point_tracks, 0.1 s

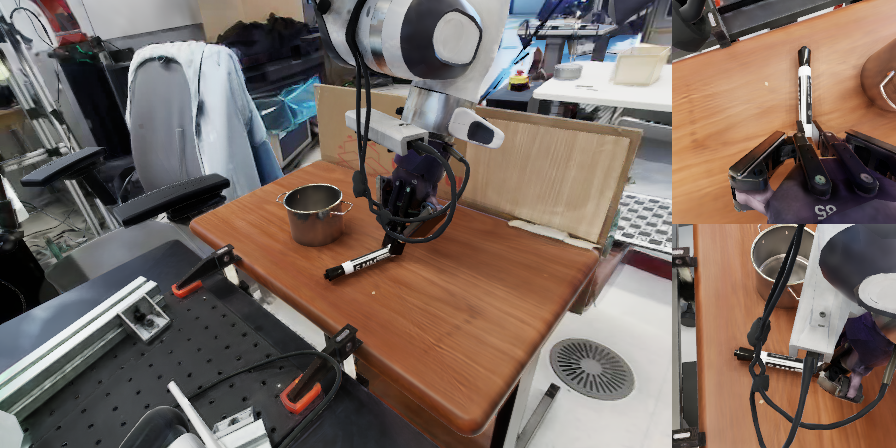R 85 30 569, -25 90 36, -43 -43 79, 15. Camera 360, -11 -84 -53
0: (420.2, 166.8, 0.526)
1: (400.0, 249.9, 0.555)
2: (387.0, 238.6, 0.582)

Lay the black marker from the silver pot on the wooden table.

0: (420.8, 168.4, 0.529)
1: (397.2, 248.1, 0.565)
2: (389.8, 241.6, 0.580)
